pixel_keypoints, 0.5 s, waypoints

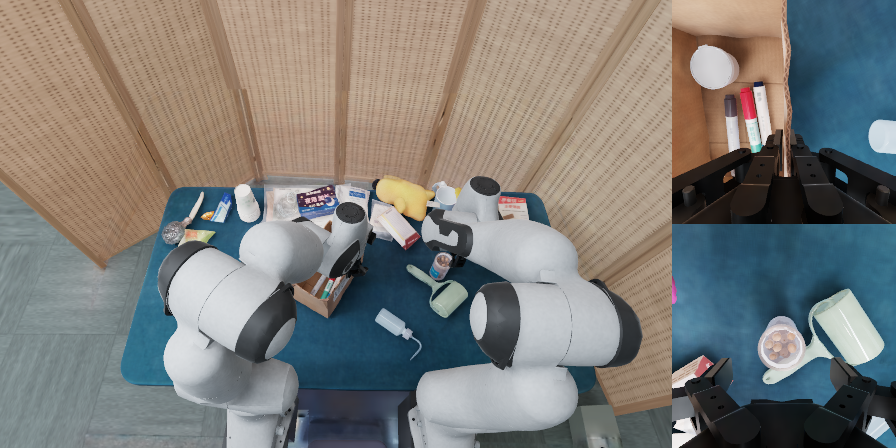R 340 82 1203, -1 52 85, 7 85 -52, 85. L 32 146 1205, -1 53 85, 86 44 -27, 4. Camera 1226, 1 -53 -85

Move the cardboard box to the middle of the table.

R620518524 L513545500518578497504566503
